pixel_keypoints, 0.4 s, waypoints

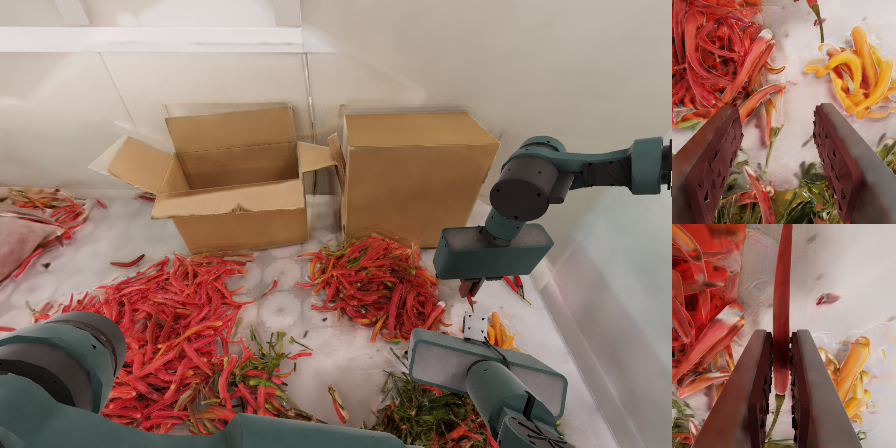R 236 117 570, 1 69 72, 100 -5 4, 7. L 183 178 477, 18 11 98, 96 18 -20, 32. Base. Camera 559, -1 -70 -71

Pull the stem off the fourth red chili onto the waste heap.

R642559434613623444626625440 L642705569641676553604663553 B500500500
